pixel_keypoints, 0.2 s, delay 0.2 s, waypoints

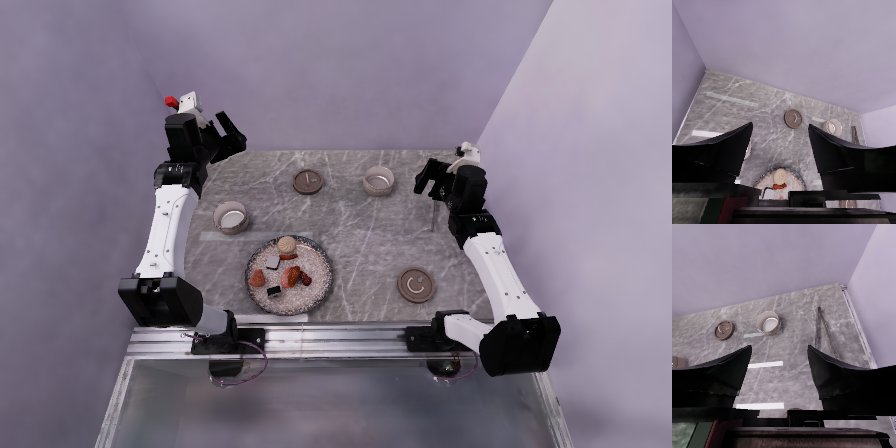R 275 -125 870, -3 -65 76, 97 15 17, 88. L -291 -218 830, 4 -62 79, 93 -26 -25, 89. Camera 954, 2 -52 -86

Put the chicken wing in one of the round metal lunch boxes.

R597486503570442504601451502
